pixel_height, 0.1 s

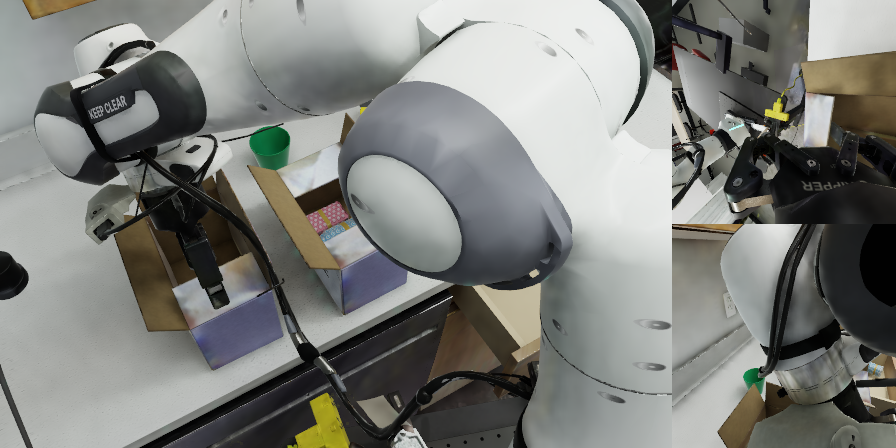R -188 679 388, 24 86 -45, -39 51 77, 88. Camera 1060, -3 81 59, 100 4 0

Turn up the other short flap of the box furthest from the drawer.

R233316383524499513499
